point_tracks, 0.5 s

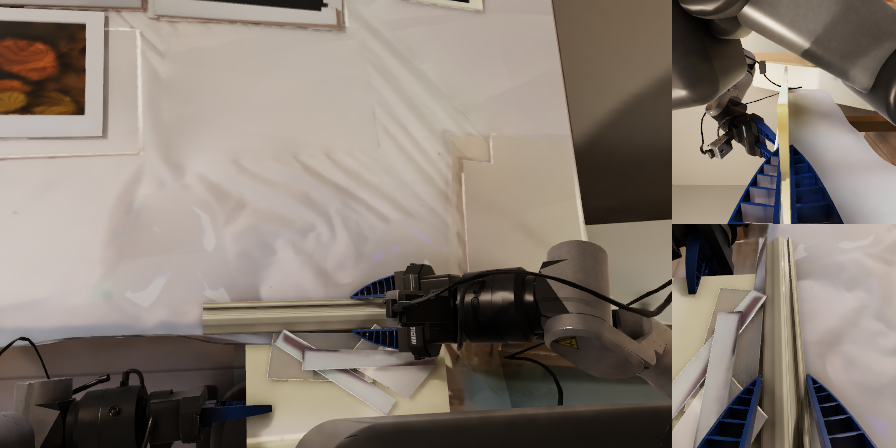R 37 129 700, -82 15 55, -3 -98 21, 44. L -102 250 667, 98 -4 19, -18 22 96, 7. Camera 703, 18 -22 -96
0: (439.7, 309.4, 0.633)
1: (362.8, 336.3, 0.693)
2: (360.8, 291.5, 0.707)
10: (170.2, 415.6, 0.644)
11: (261.2, 404.5, 0.680)
12: (261.8, 407.4, 0.654)

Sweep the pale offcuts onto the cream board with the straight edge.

0: (439.6, 314.2, 0.630)
1: (361.4, 325.6, 0.694)
2: (360.8, 311.4, 0.698)
10: (170.3, 415.8, 0.644)
11: (261.3, 405.0, 0.676)
12: (261.7, 407.1, 0.657)
